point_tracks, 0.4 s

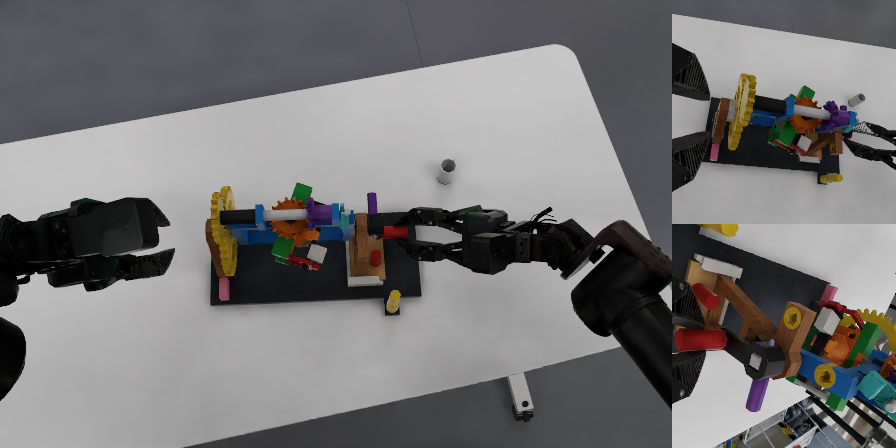R 101 13 1070, -82 -5 57, -4 -99 -15, 19. L -210 17 835, 39 -3 92, 20 98 -5, 29. Camera 1099, 0 -37 -93
0: (472.5, 237.4, 1.001)
1: (401.0, 244.6, 1.073)
2: (400.5, 219.9, 1.067)
10: (93.1, 243.8, 0.724)
11: (167.1, 257.7, 0.834)
12: (159.8, 218.5, 0.836)

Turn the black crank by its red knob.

0: (473.0, 245.1, 0.997)
1: (400.9, 247.5, 1.066)
2: (400.5, 231.8, 1.063)
10: (93.1, 243.9, 0.724)
11: (167.2, 258.3, 0.834)
12: (159.7, 218.0, 0.836)
